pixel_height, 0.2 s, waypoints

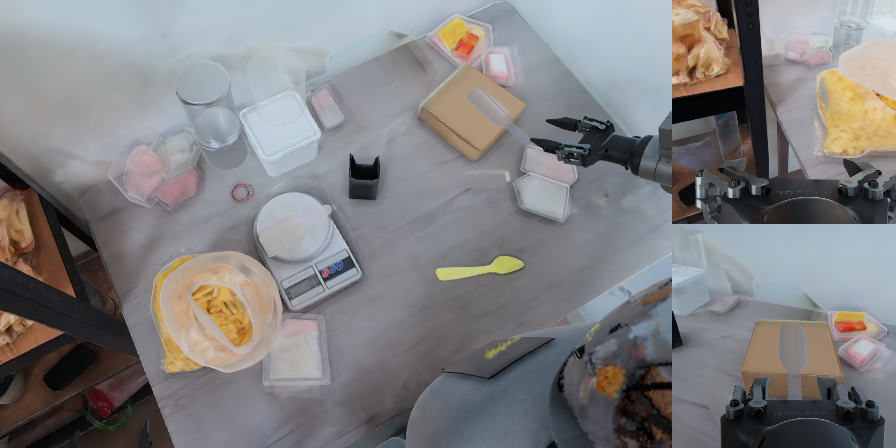R 396 838 524, -65 50 57, 66 -1 75, 52. L -344 847 2, -12 60 79, 99 0 14, 103. Camera 951, 0 93 37, 100 0 0

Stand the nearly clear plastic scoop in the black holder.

R541131106500500500499
